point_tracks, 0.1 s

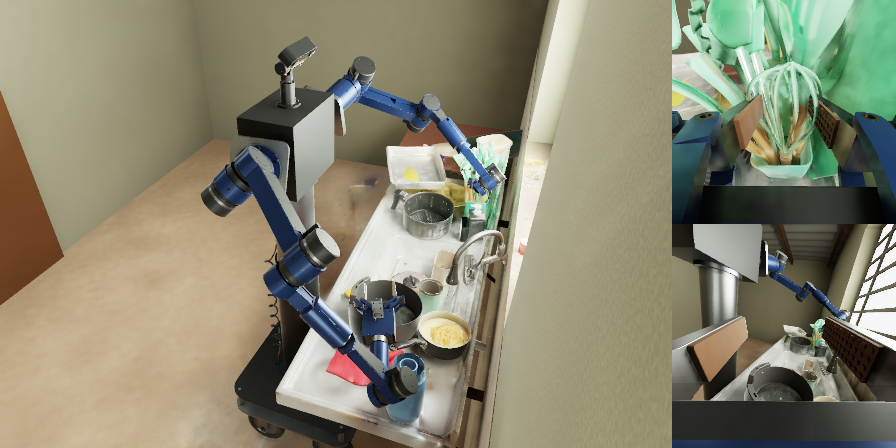R 120 169 1405, 6 -68 73, 98 -9 -17, 72. L 620 -176 2146, 30 -14 94, 94 20 -27, 47. Base. Camera 1397, 0 -83 -56
0: (379.1, 320.1, 1.317)
1: (362.8, 285.9, 1.413)
2: (395.9, 283.7, 1.398)
10: (481.3, 184.3, 2.033)
11: (490.4, 183.9, 2.137)
12: (474.1, 181.1, 2.155)
base: (0.000, 0.000, 0.000)

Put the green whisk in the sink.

0: (379.2, 320.1, 1.317)
1: (362.3, 285.9, 1.413)
2: (396.5, 283.6, 1.397)
10: (481.5, 185.1, 2.030)
11: (489.9, 183.9, 2.135)
12: (474.9, 181.4, 2.151)
base: (0.000, 0.000, 0.001)
